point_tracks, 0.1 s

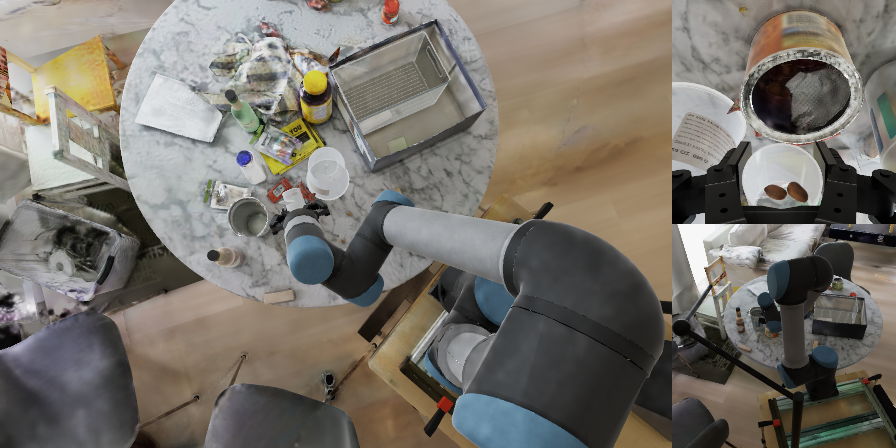R -94 -39 879, -18 -36 91, -94 34 -5, 43. Camera 966, 0 -13 -99
0: (301.6, 226.3, 0.769)
1: (309.3, 203.6, 0.881)
2: (284.6, 212.3, 0.878)

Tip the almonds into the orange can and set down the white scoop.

0: (302.2, 230.6, 0.775)
1: (309.0, 205.0, 0.884)
2: (284.6, 213.7, 0.881)
